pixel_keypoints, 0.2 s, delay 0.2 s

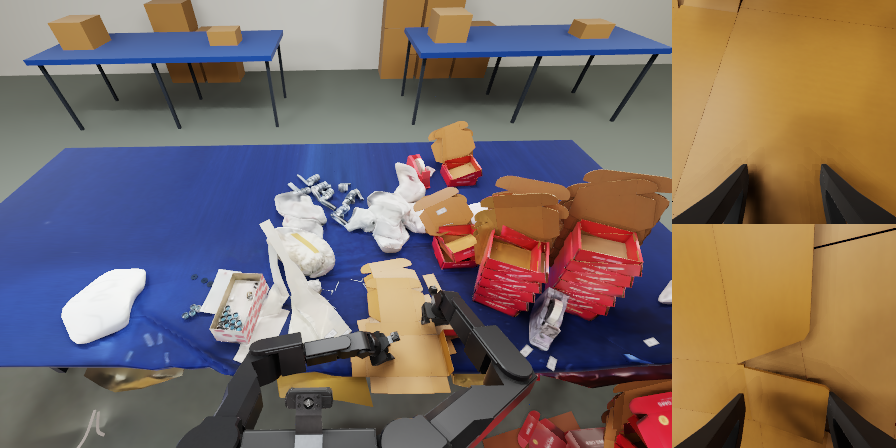R 364 385 1184, -18 71 68, 98 13 13, 51. L 198 471 1118, 68 41 61, 19 70 -69, 45. Camera 1146, -2 -70 -71

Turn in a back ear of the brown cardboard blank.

R602616494581642487595645488 L531685511552705516548683509
